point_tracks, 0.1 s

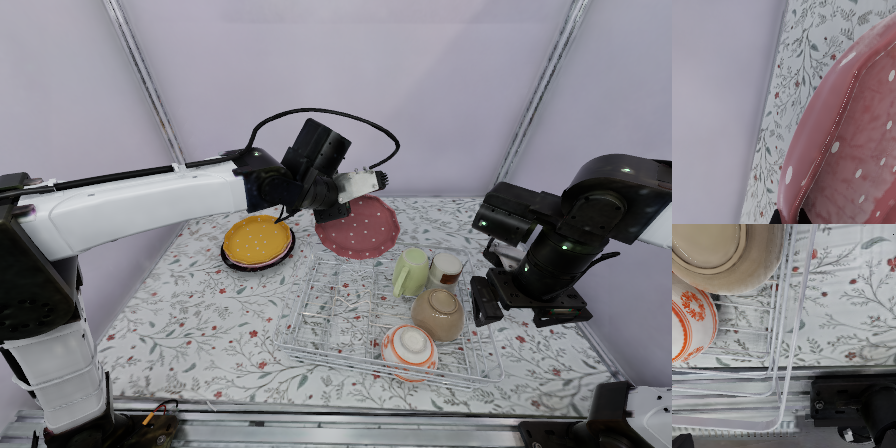R 279 154 416, 2 77 64, 100 0 -3, 94. L 12 -60 555, 37 -6 93, 23 97 -3, 6. Camera 579, -1 -77 -64
0: (545.9, 270.7, 0.339)
1: (473.2, 319.2, 0.418)
2: (545.1, 319.9, 0.414)
10: (317.6, 192.7, 0.443)
11: (343.1, 201.7, 0.554)
12: (340.3, 190.1, 0.555)

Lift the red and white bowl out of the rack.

0: (546.0, 270.6, 0.339)
1: (473.2, 319.1, 0.418)
2: (545.2, 319.8, 0.414)
10: (304.0, 165.8, 0.409)
11: (334.9, 175.4, 0.519)
12: (331.4, 166.2, 0.519)
